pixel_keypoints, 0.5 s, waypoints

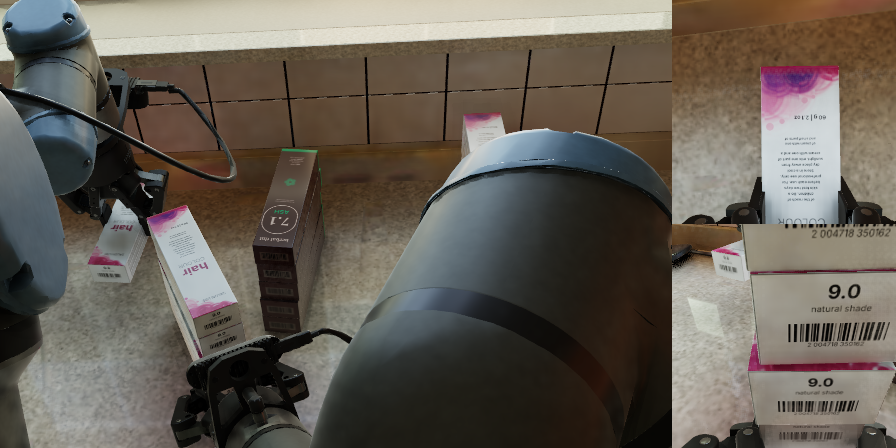R -122 166 895, -33 -19 92, 91 -32 26, 45. L -256 0 1022, 8 60 80, 99 3 -12, 44. Camera 756, -5 -73 -69

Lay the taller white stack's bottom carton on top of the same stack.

R415797500377735506400722494 L239265408283383419262383415
